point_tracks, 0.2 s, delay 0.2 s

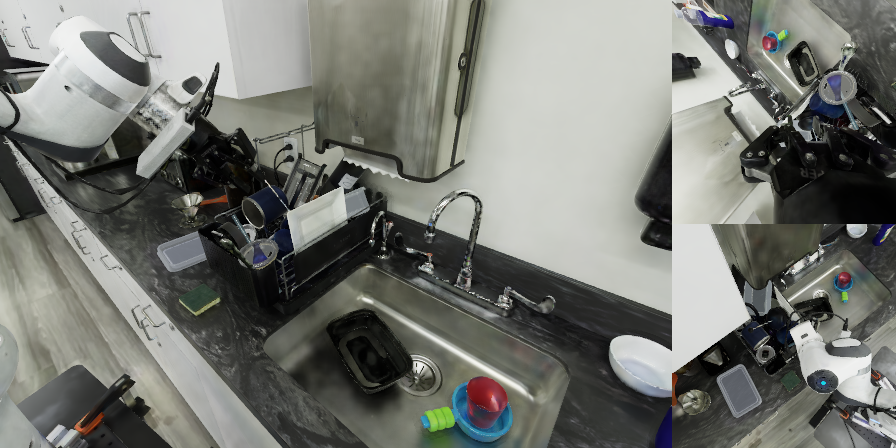R -167 -84 660, 65 56 51, -76 47 46, 42. Camera 742, -3 -86 -51
0: (200.3, 140.5, 0.598)
1: (262.3, 173.7, 0.646)
2: (242.5, 189.9, 0.674)

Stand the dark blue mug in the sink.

0: (170.8, 144.4, 0.618)
1: (236.5, 165.1, 0.681)
2: (218.4, 187.2, 0.701)
